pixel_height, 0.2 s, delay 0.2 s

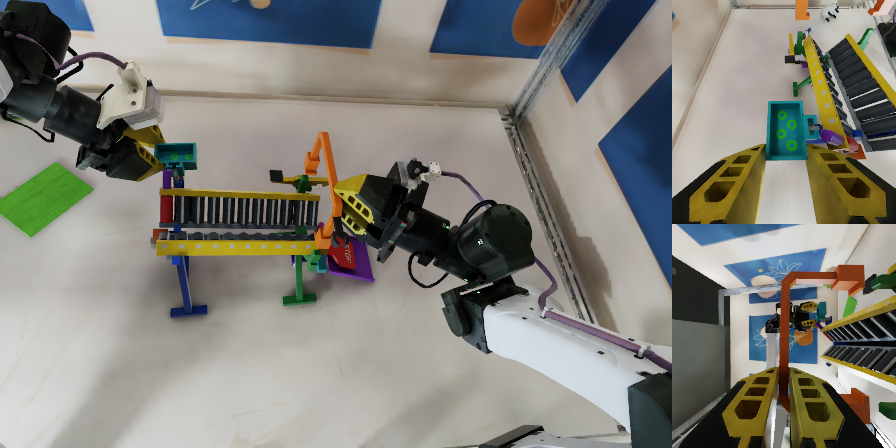R 58 431 321, -92 -15 36, -18 98 -4, 9. L -193 500 414, 70 70 12, 15 2 -99, 36. Camera 699, 10 84 54, 99 -12 0

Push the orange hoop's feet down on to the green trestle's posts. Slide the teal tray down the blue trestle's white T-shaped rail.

R340193268500500500491 L159160188500500500488
